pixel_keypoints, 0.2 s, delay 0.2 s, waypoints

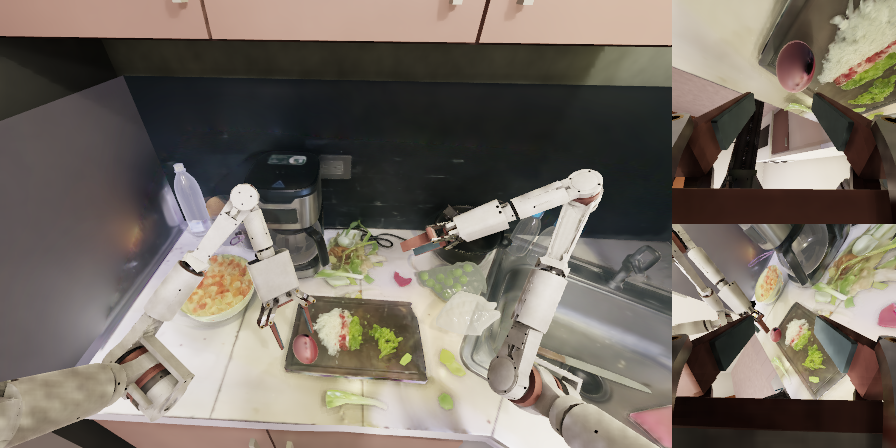R 161 54 625, -81 39 45, 55 20 81, 66. L -87 245 626, 29 94 17, 85 -34 40, 63. Base. Camera 843, 0 -77 -64

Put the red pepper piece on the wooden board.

R629505502567532495580541504 L415582401451647432408670444 B500500500
